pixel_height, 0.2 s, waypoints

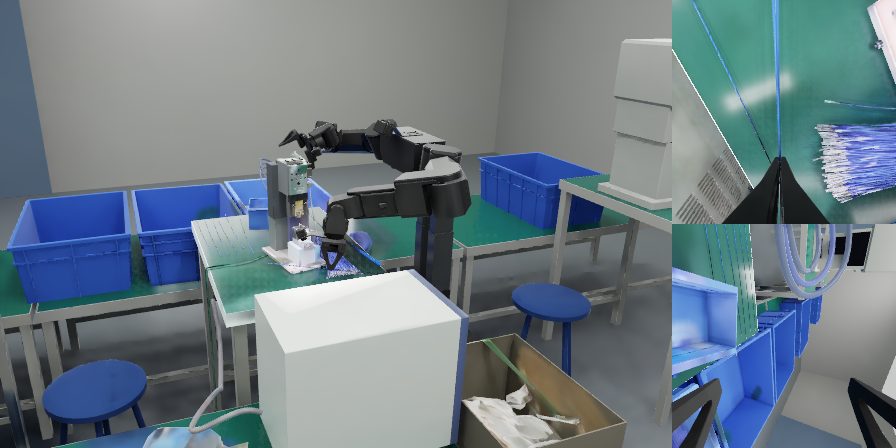R -173 499 2055, -87 37 -32, -35 -93 -13, 99. L -14 680 1515, -10 99 -3, 1 3 100, 1. Camera 739, 0 34 94, 100 0 0

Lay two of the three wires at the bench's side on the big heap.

L349261071492521511499
